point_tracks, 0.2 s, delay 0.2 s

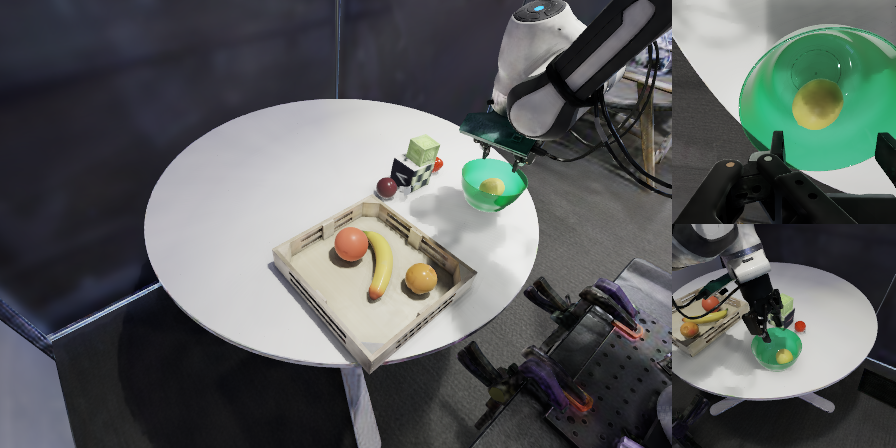R 378 -143 807, 21 52 83, -72 -49 50, 69. Camera 597, 1 -71 -71
0: (510.8, 122.1, 0.708)
1: (519.2, 170.0, 0.785)
2: (482.5, 154.2, 0.829)

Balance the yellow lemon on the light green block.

0: (504.1, 145.9, 0.760)
1: (512.3, 187.6, 0.840)
2: (477.1, 172.7, 0.881)
